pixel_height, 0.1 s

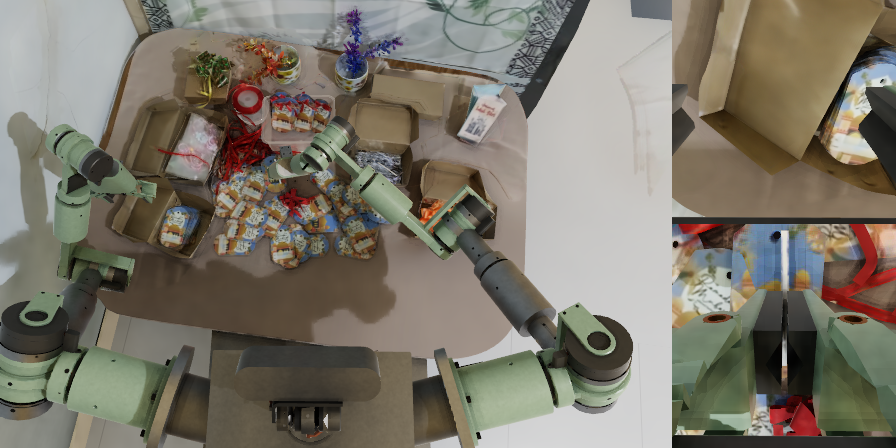R -125 1288 559, -30 90 30, 94 22 26, 2. L -462 1207 455, 2 100 4, 100 -2 0, 75. Camera 1330, 1 95 31, 100 -1 0

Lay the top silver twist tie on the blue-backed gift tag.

R280173037500500500498 L130199125500500500500
